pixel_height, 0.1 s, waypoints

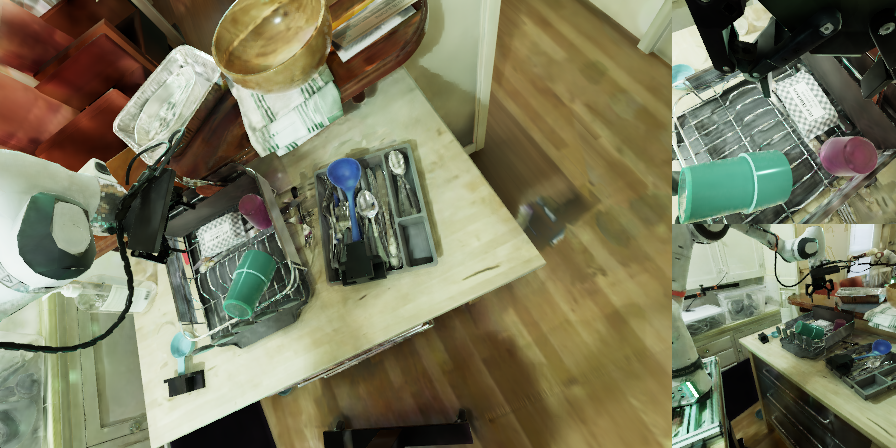R -515 511 197, 0 100 9, 18 -9 98, 85. Camera 766, -33 89 30, 94 34 0

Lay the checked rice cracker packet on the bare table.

R197224229506481499500
